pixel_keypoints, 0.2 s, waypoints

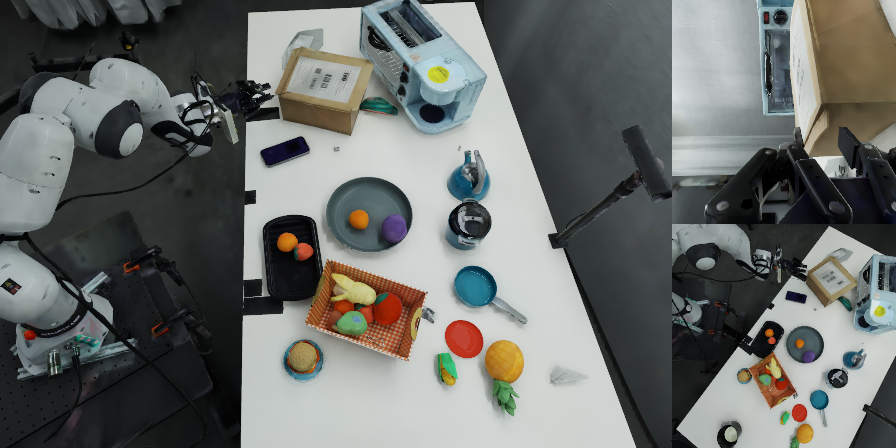R -215 -415 1351, 88 -40 27, -4 49 87, 41. Camera 1122, 1 -46 -89

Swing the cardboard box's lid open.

R403320508438289507439314512
